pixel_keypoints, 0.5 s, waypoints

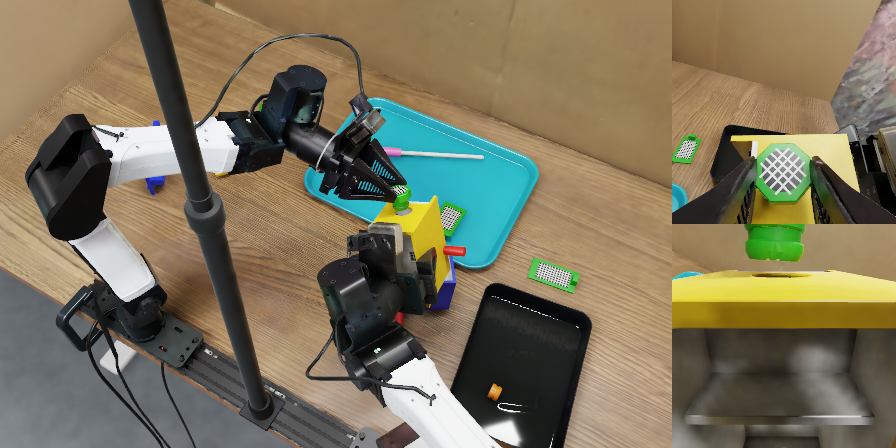R 106 44 982, 44 -55 71, 87 5 -50, 70. L 80 -51 947, 86 49 -16, -45 54 -71, 31. Camera 1067, -1 -56 -83

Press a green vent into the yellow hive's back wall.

R539623500557543490587547511 L487399507555464519560453495
